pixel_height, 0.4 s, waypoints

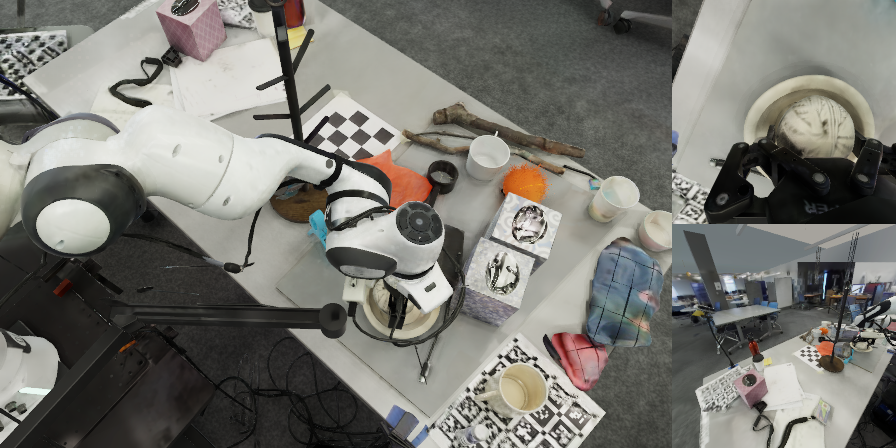R 116 984 329, 0 100 0, 16 0 99, 87. Camera 1018, 0 89 45, 100 1 0

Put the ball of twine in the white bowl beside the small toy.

R395298043501501500501
